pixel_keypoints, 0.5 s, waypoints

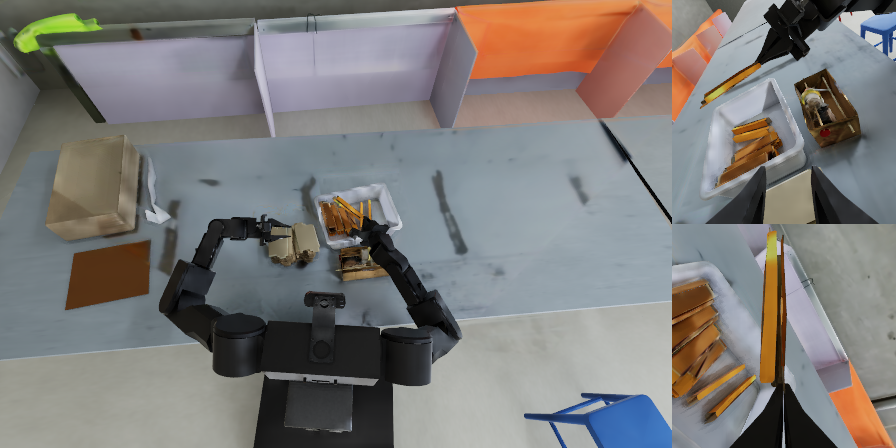R 108 -18 1304, -30 -69 66, 46 -71 -53, 1. L -166 26 1238, 95 5 32, -1 99 -13, 29. Camera 1333, 1 -51 -86

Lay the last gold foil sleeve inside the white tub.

R539518513533490523535488529 L416509498451524499451499500
